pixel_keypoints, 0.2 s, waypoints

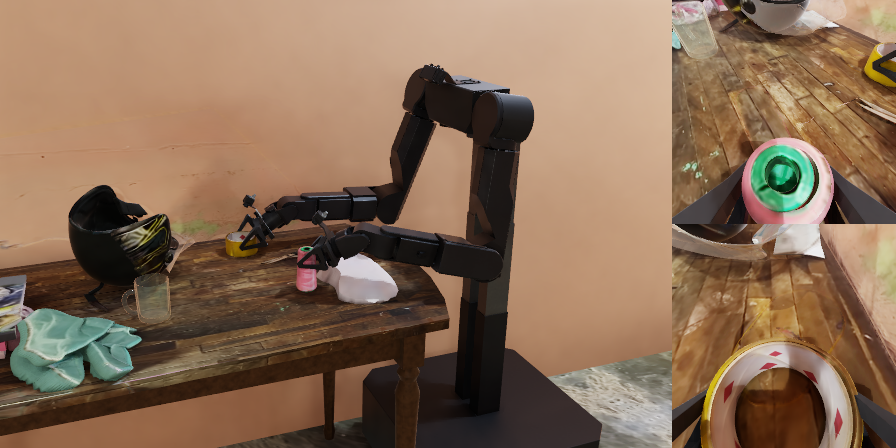R -280 50 2081, -82 58 -4, -29 -34 90, 90. L -83 94 1823, -89 37 28, 15 -34 93, 47. Camera 794, 0 -94 -34

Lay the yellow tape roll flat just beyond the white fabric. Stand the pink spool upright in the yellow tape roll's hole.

R439491500408532509404520491 L509529500470552489468557512
